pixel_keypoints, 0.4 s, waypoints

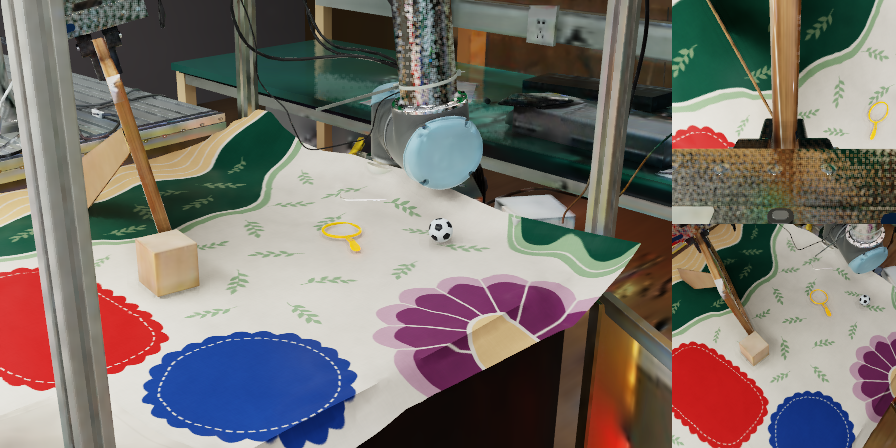R -313 -209 1243, 21 89 40, 93 -31 19, 16. Camera 477, 0 -94 -35

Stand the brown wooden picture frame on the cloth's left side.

R246140497268268499282262496
